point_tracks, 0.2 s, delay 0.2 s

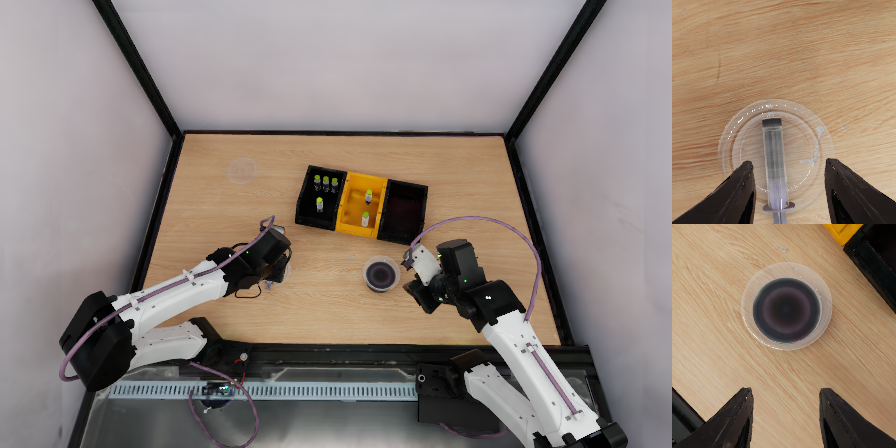R 179 136 852, -38 4 92, 73 -60 33, 36. L -163 95 955, 10 -3 99, 97 20 -9, 35. Camera 968, 0 -49 -87
0: (447.8, 289.2, 0.741)
1: (405.3, 290.9, 0.843)
2: (421.2, 275.2, 0.861)
10: (258.9, 267.4, 0.835)
11: (283.4, 263.0, 0.952)
12: (262.9, 258.5, 0.957)

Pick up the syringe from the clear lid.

0: (447.8, 289.2, 0.741)
1: (405.2, 290.9, 0.843)
2: (421.2, 275.1, 0.861)
10: (255.4, 277.1, 0.834)
11: (279.6, 266.2, 0.951)
12: (258.4, 263.3, 0.954)
